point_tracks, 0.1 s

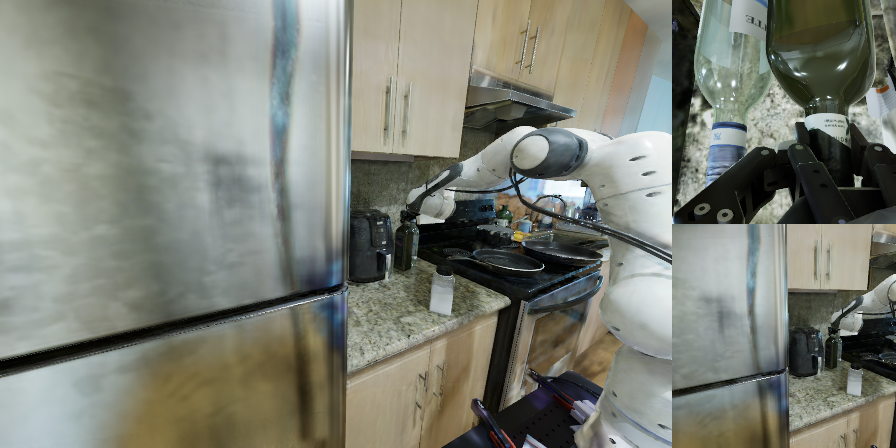R 365 -17 1112, -23 49 84, -96 6 -29, 30. Camera 484, 0 -98 -21
0: (417.6, 208.3, 1.010)
1: (409.1, 220.5, 1.119)
2: (400.9, 221.0, 1.104)

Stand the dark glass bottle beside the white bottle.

0: (418.2, 203.0, 1.002)
1: (407.1, 215.5, 1.107)
2: (403.8, 215.7, 1.102)
